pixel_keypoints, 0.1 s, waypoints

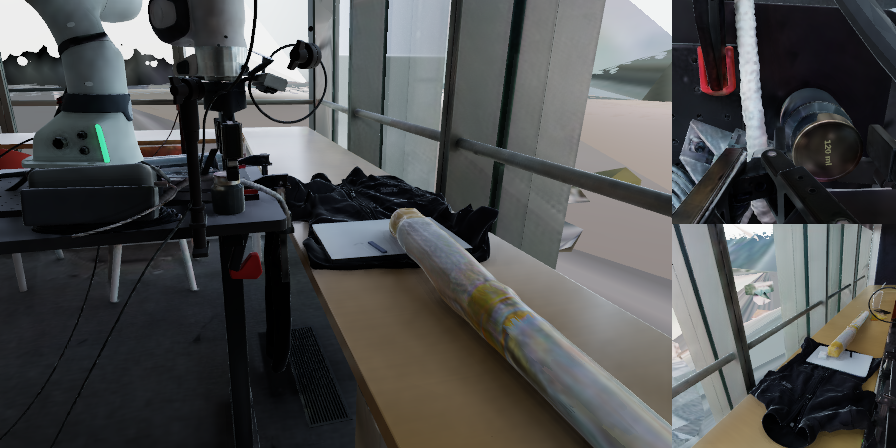R -195 -95 822, 1 95 32, 34 29 -89, 60. Camera 357, 1 -95 -32

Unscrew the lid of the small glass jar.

R390326503393418504398432504
